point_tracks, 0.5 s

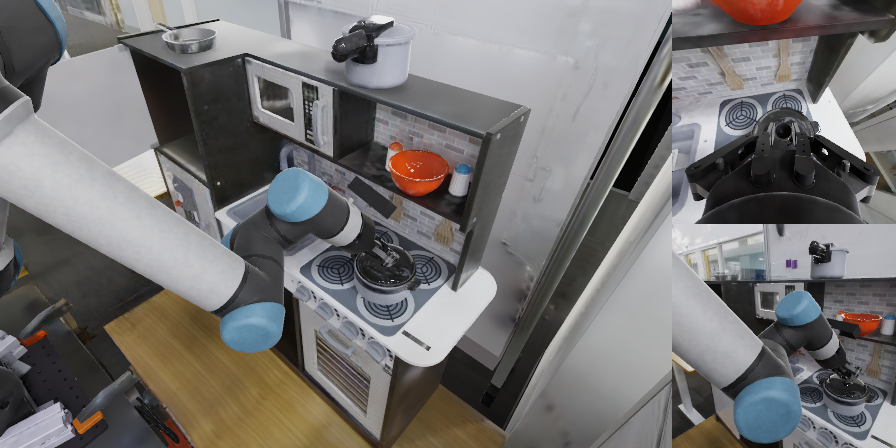R 96 54 763, 54 34 77, 56 53 -63, 28. Camera 628, 0 -77 -64
0: (354.0, 231.9, 0.671)
1: (377.5, 244.8, 0.778)
2: (393.3, 258.9, 0.748)

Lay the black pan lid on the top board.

0: (349.6, 208.5, 0.625)
1: (380.0, 229.5, 0.724)
2: (387.0, 235.5, 0.711)
